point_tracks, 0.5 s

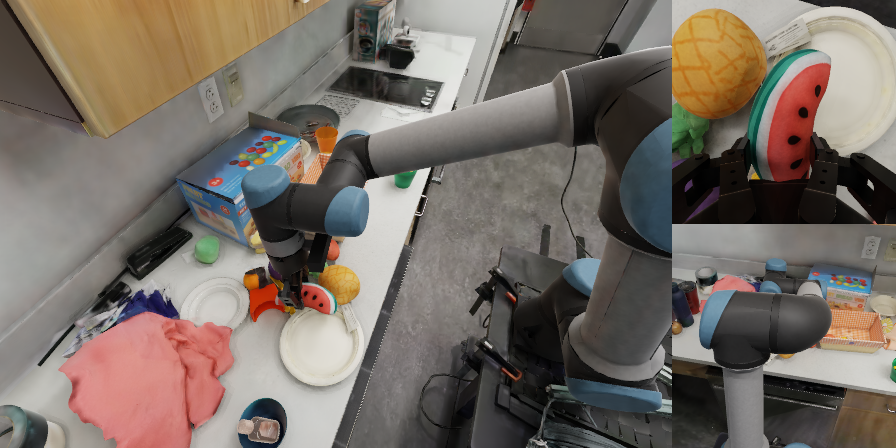R -74 148 681, 13 74 67, -17 68 -72, 46. Camera 685, 0 -67 -74
0: (289.2, 255.5, 0.601)
1: (305.3, 280.4, 0.705)
2: (297.8, 305.9, 0.657)

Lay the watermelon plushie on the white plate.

0: (294.6, 285.2, 0.555)
1: (298.5, 314.3, 0.648)
2: (307.4, 322.0, 0.635)
